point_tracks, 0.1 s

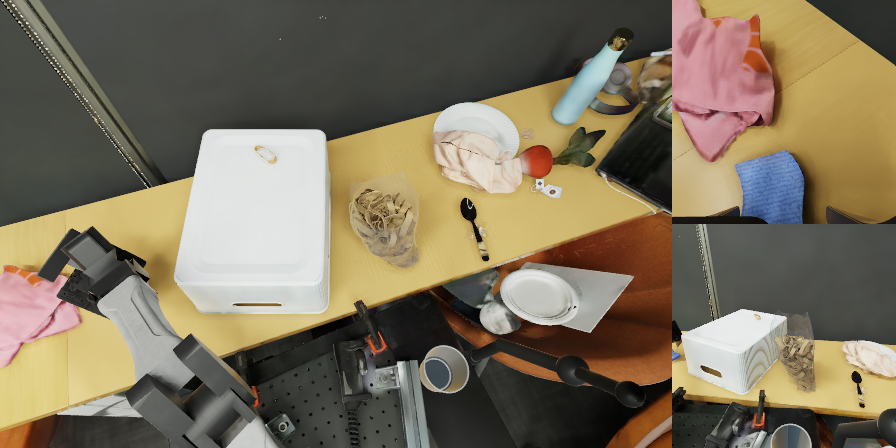R -456 133 809, -68 11 72, 32 -84 43, 74. Camera 827, 0 -45 -89
0: (134.6, 288.7, 0.722)
1: (103.6, 309.2, 0.789)
2: (129.3, 268.0, 0.829)

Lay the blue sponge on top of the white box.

0: (135.4, 294.0, 0.740)
1: (104.9, 313.4, 0.806)
2: (130.4, 273.1, 0.847)
